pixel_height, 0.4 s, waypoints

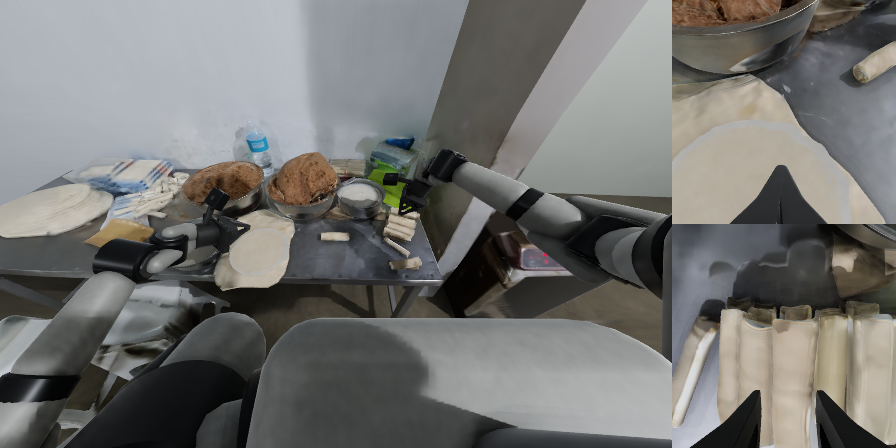R 225 455 504, -24 96 11, 36 -1 93, 26. L -251 407 378, 51 53 68, 81 -1 -59, 0. Base. Camera 565, 0 72 69, 100 0 0

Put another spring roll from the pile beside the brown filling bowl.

R405213098498501500499 L247228158 B500500500
